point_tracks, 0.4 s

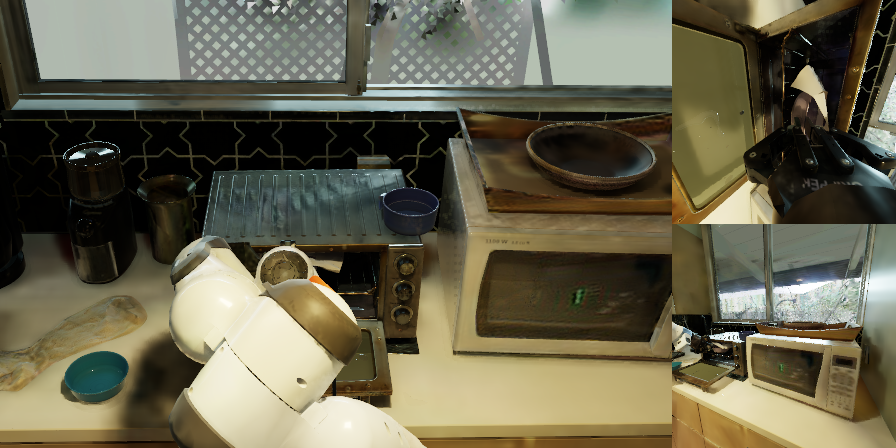R -89 102 1433, -5 9 99, -1 -100 9, 16. Camera 1041, 1 -85 -53
0: (287.6, 276.3, 1.314)
1: (288.8, 287.4, 1.432)
2: (288.7, 268.2, 1.435)

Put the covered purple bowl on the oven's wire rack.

0: (287.9, 276.9, 1.305)
1: (289.4, 287.7, 1.422)
2: (289.3, 268.7, 1.426)
